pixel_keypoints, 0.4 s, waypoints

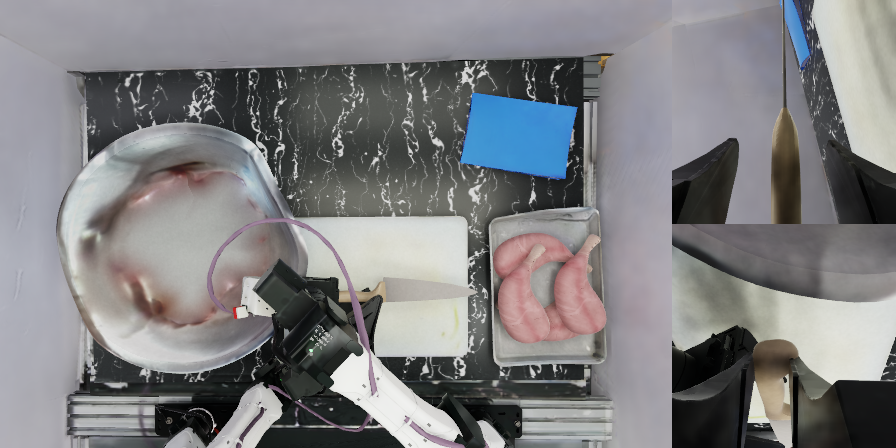R -27 132 720, -19 0 98, 7 -100 1, 25. L 68 150 744, 86 -49 17, -20 -1 98, 65. Camera 852, -1 2 -100

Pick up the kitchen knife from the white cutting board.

R497626499485613500486597499 L486652500533598498546610507
